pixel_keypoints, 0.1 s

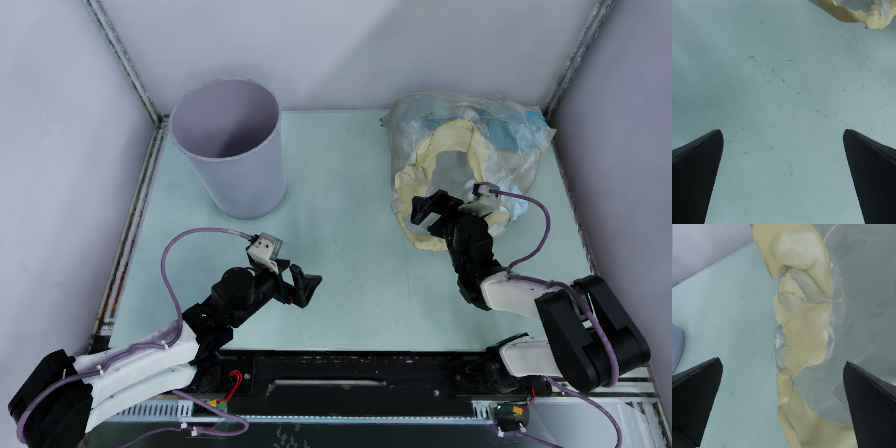R 220 -43 983, -9 -76 65, 87 25 42, 90. L -77 100 943, 61 -51 60, 78 29 -55, 90. Camera 960, -3 -51 -86

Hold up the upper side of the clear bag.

R610523504586440485616468499 L436615493497583484461546482
